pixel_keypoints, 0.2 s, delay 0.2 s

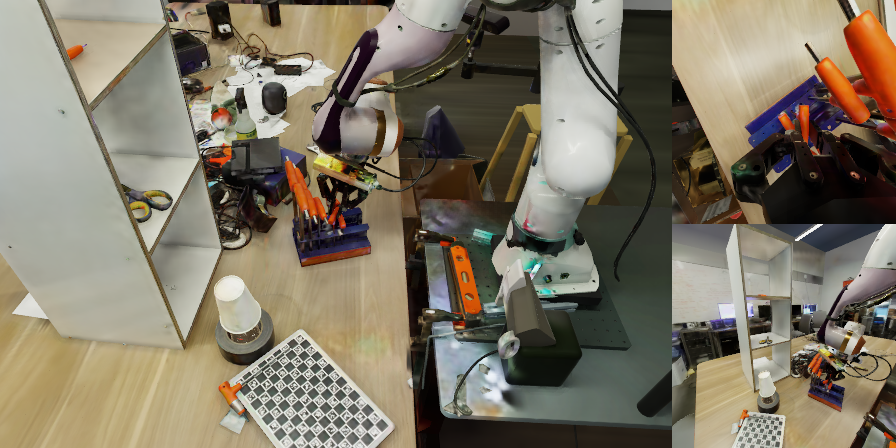R -1 -33 1181, -23 78 58, -91 -38 16, 13. Camera 943, 0 -72 -70

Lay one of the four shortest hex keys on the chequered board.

R515393461507460464500456462
